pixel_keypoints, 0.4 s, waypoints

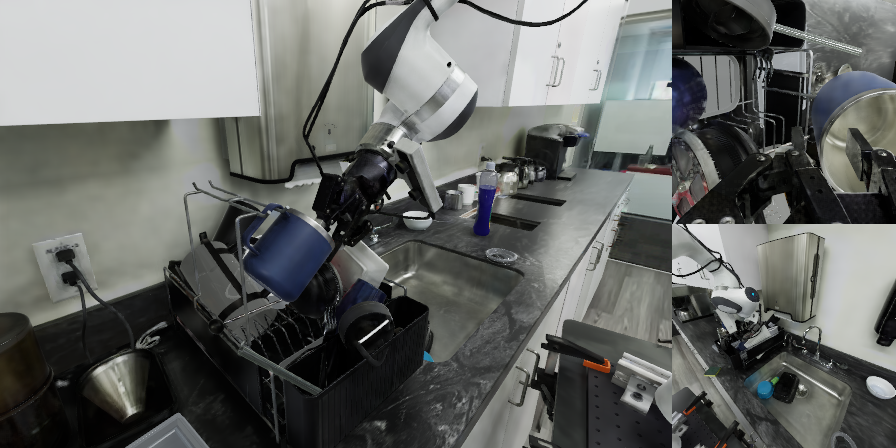R -22 34 498, -53 79 -30, -46 -56 -69, 36. Camera 472, -1 -94 -34

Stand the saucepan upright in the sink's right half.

R544405534514505534499476543
